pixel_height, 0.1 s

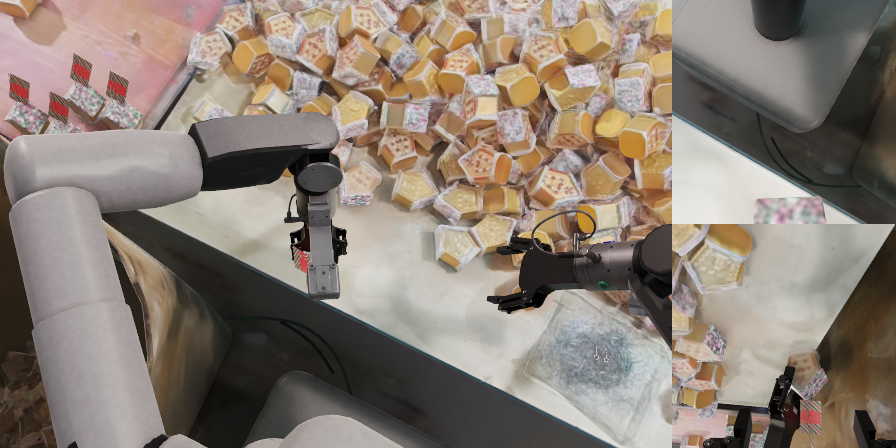R 233 891 224, -57 81 16, -26 0 -96, 65. L -27 1038 289, 0 97 -25, -100 -2 -8, 46. Camera 1101, 0 95 32, 100 0 0

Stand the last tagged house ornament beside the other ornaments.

R502275211500500500501 L314246099502481499455
